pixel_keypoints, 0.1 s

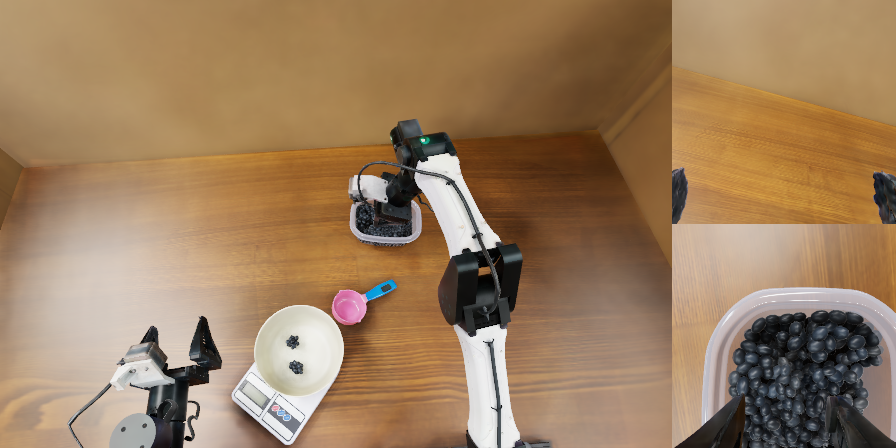R 94 -18 876, -34 43 84, 7 -88 48, 36. L -269 177 667, -10 -84 54, 96 -22 -17, 88. Camera 865, -1 -47 -88

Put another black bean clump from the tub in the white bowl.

R568448503542507500542472504 L334770500372647500315664500
